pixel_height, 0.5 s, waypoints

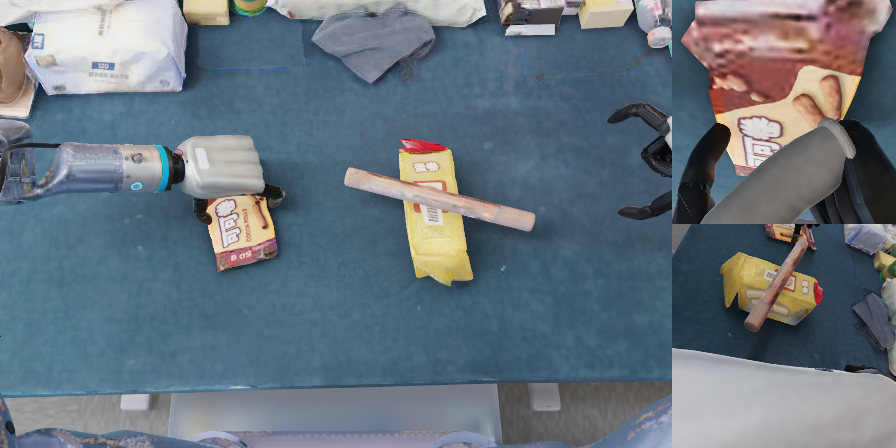R 330 660 357, -73 67 15, -13 -35 93, 97, tips -35 78 130, -50 160 130, -43 84 83, -61 79 77, -73 80 61. L -133 831 380, 8 94 -33, 96 2 29, 81, tips 20 82 132, 32 152 142, 29 76 82, 46 81 73, 59 83 56. Camera 849, 0 92 40, 100 0 0

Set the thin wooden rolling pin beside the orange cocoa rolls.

R606175177493509495481t501504498i500495502 L239202043499496500506t500500500i500500500
